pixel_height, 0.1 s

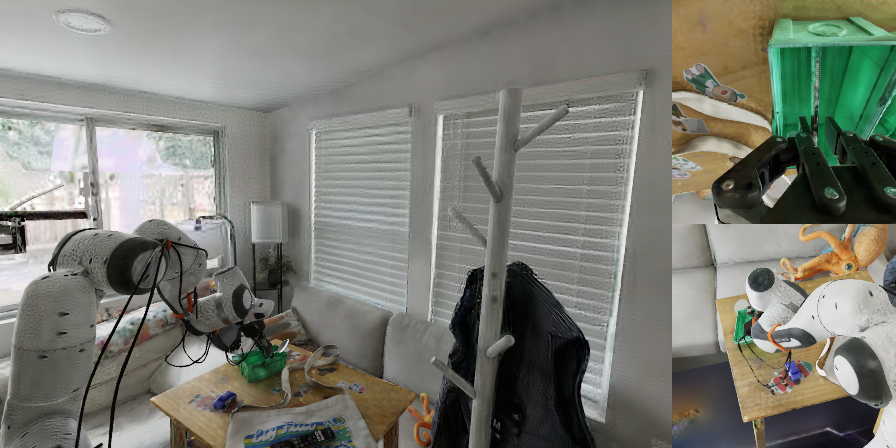R -212 586 1118, 33 91 24, -57 -1 82, 22. Camera 635, 0 12 99, 100 -2 0

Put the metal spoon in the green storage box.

R268355055500500500501
